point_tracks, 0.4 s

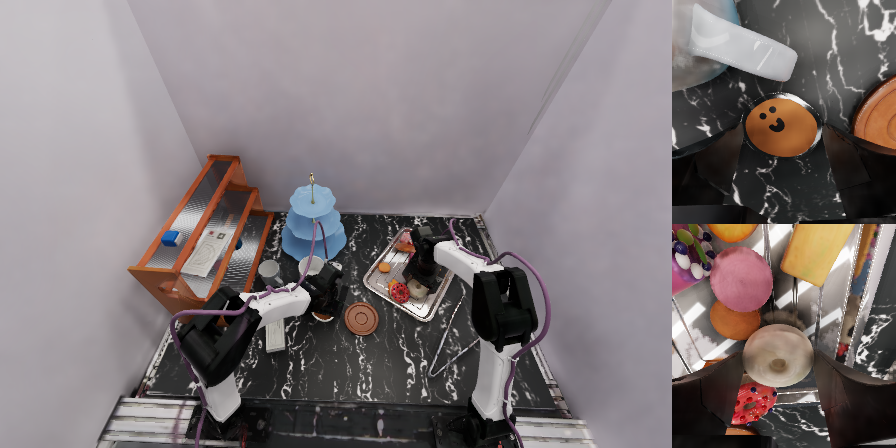R 288 212 927, 20 50 84, 78 44 -44, 66. L -40 269 878, 13 22 97, 96 23 -18, 84. Camera 847, 2 -68 -74
0: (421.6, 273.5, 0.825)
1: (408.0, 278.6, 0.946)
2: (431.0, 292.2, 0.907)
10: (316.7, 309.1, 0.762)
11: (339.0, 310.5, 0.869)
12: (309.0, 301.6, 0.887)

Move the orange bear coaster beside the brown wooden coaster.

0: (421.4, 275.9, 0.829)
1: (413.8, 285.0, 0.939)
2: (425.8, 292.0, 0.917)
10: (328.2, 314.1, 0.698)
11: (347.1, 317.1, 0.801)
12: (328.7, 307.2, 0.820)
